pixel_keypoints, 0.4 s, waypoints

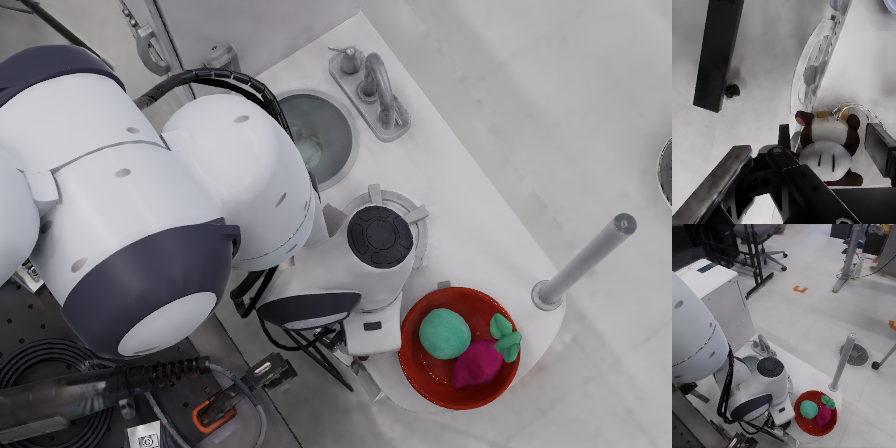R 19 131 1216, -8 35 94, 61 -73 32, 57. Camera 1232, 0 -25 -97

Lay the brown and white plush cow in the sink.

R523607498506658504522626493
